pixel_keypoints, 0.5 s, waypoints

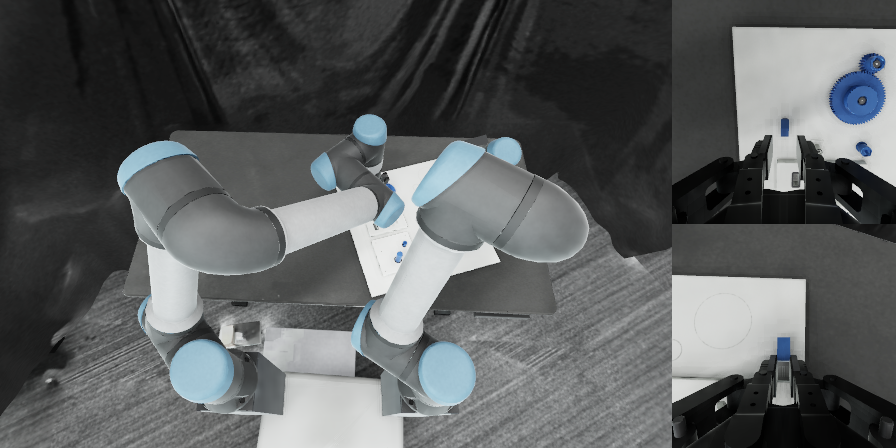R 373 -143 1198, -9 9 99, 96 -27 11, 11. L 83 -81 1125, 2 46 89, 96 -25 11, 22. Camera 1046, -2 -46 -89

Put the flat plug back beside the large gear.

R637418500613434499626429501 L530423500536455501519462500
